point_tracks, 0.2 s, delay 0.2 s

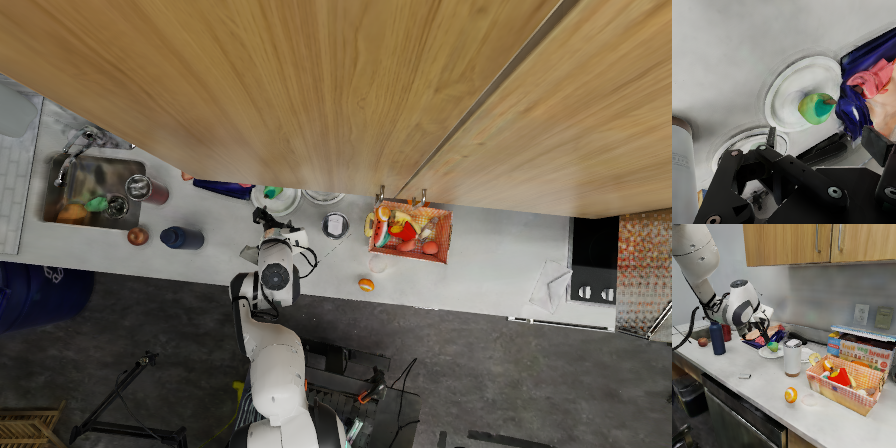R -188 -29 1221, -12 -45 88, -79 -49 -36, 88. Camera 1357, -1 -9 -100
0: (276.2, 232.8, 1.115)
1: (290.9, 223.3, 1.241)
2: (262.0, 206.2, 1.202)

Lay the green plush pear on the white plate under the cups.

0: (275.7, 241.1, 1.101)
1: (290.8, 230.0, 1.226)
2: (261.0, 213.6, 1.187)
